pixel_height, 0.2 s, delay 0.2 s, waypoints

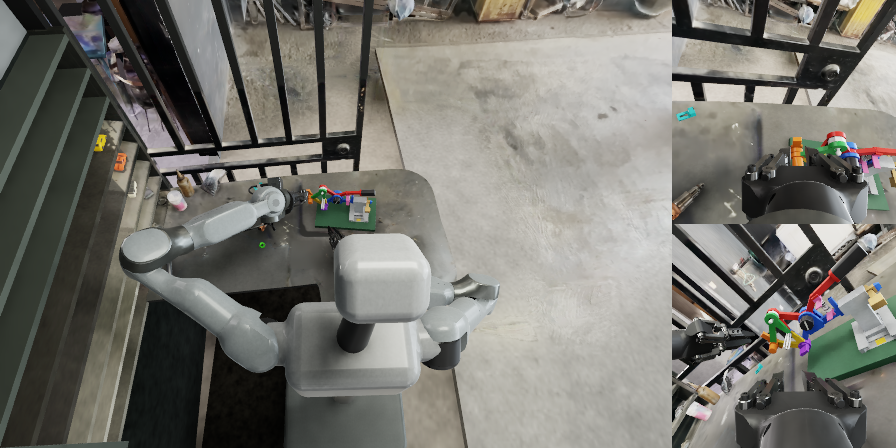R -16 1148 626, -42 33 85, 74 67 10, 26. L -117 1108 751, 27 72 64, 95 -29 -8, 22. Camera 1283, 0 87 49, 100 0 0

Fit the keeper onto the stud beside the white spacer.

R335230132500501500501 L303191198500500501501
